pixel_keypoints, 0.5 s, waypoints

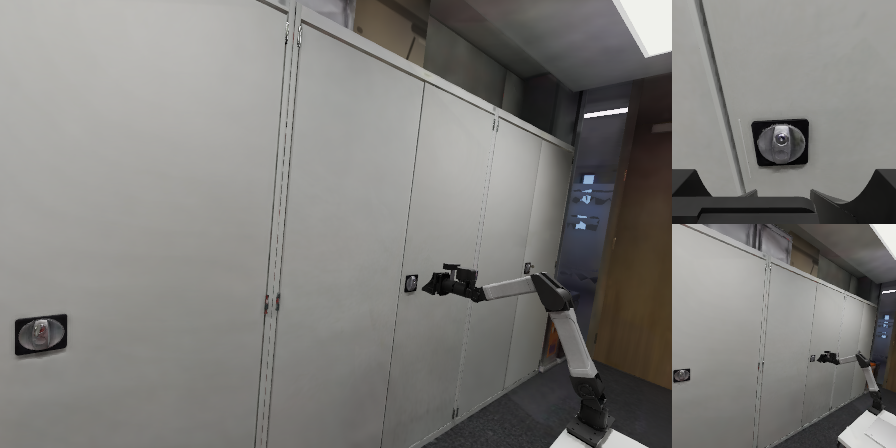R 433 307 1335, -56 -7 82, 82 9 57, 55. Camera 619, 10 -99 -8

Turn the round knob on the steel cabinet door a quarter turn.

R616605493588594496597593491
